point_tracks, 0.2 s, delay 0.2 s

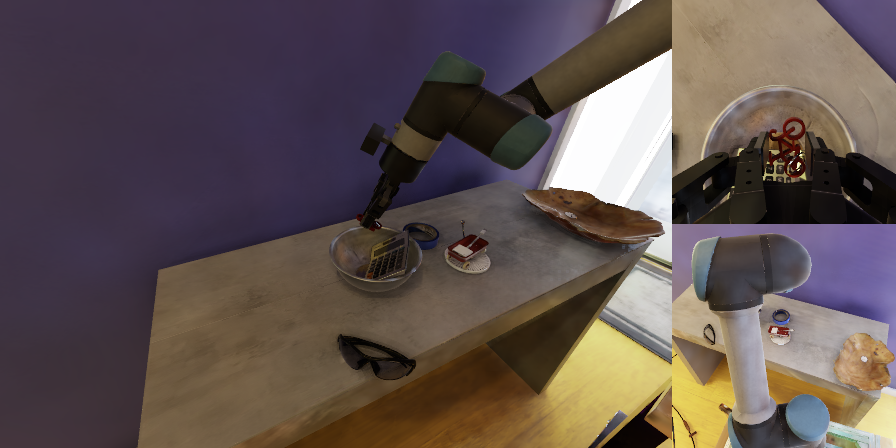R 69 -18 582, -38 72 58, 25 -52 82, 31. Camera 452, -2 -84 -54
0: (399.5, 166.3, 0.513)
1: (367.8, 221.5, 0.561)
2: (371.5, 209.2, 0.603)

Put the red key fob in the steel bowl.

0: (391.5, 168.4, 0.509)
1: (360.0, 222.0, 0.563)
2: (363.9, 211.9, 0.596)
